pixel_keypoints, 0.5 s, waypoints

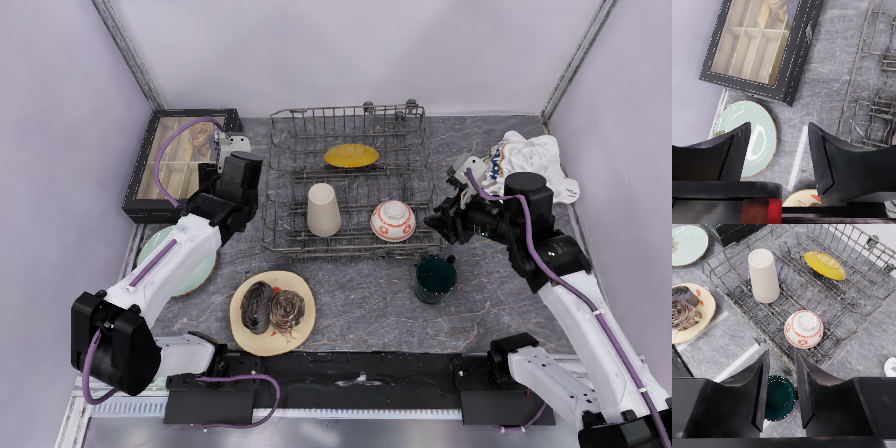R 188 -18 803, -68 -33 66, 67 -65 36, 28. L -244 -66 914, -38 -38 84, 92 -8 38, 64. Camera 950, -4 -50 -87

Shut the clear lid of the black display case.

R655518499589499498606472500 L399482499407448496371451500
